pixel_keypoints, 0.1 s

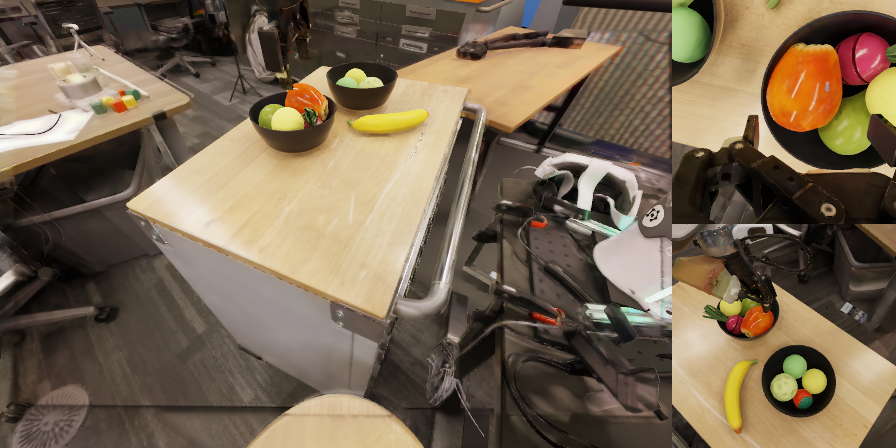R -74 -279 505, 8 50 86, -28 84 -47, 87. Camera 305, -2 -67 -74

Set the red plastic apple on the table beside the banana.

R452198567474278551456327555
